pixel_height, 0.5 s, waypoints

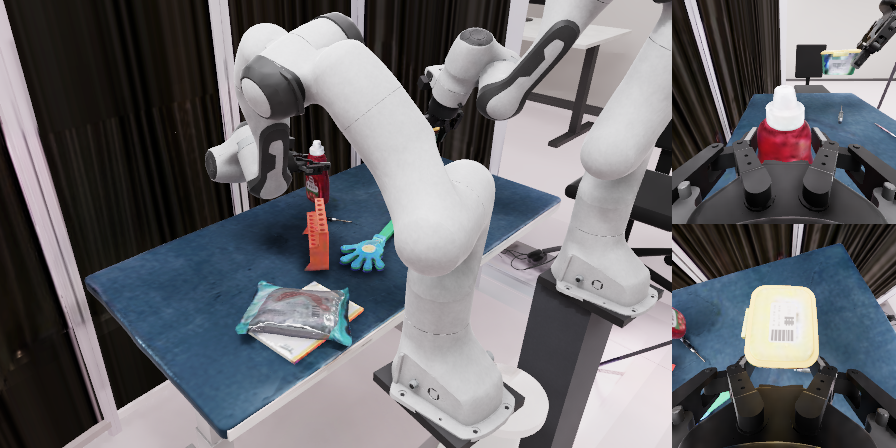R 247 517 1354, -19 88 43, 92 0 40, 65. L -53 577 1335, 72 26 64, 66 0 -75, 62. Camera 735, 0 50 87, 100 0 0

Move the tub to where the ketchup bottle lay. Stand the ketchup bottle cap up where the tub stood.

R429139218500500500460 L314169132506497492461
